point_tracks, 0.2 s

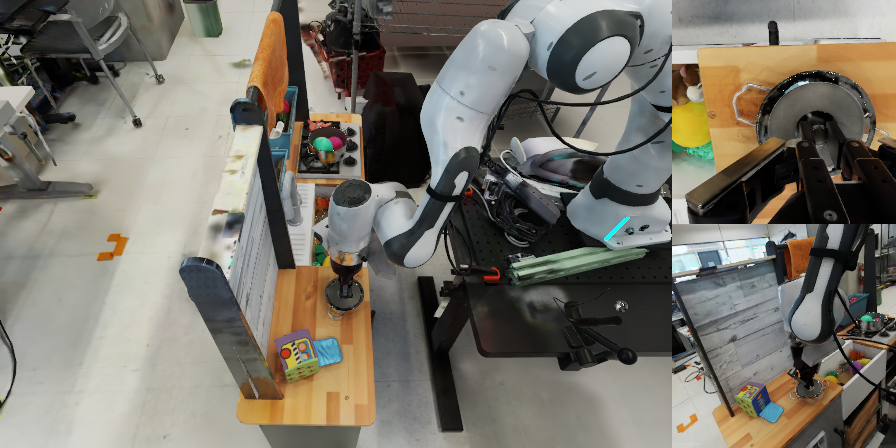R 23 165 969, -1 65 76, -3 76 -65, 18. Camera 895, 1 -64 -77
0: (346.9, 262.6, 0.877)
1: (345.3, 283.5, 0.981)
2: (345.1, 296.7, 0.957)

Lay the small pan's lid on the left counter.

0: (347.5, 257.9, 0.860)
1: (345.9, 282.6, 0.958)
2: (345.7, 289.9, 0.945)
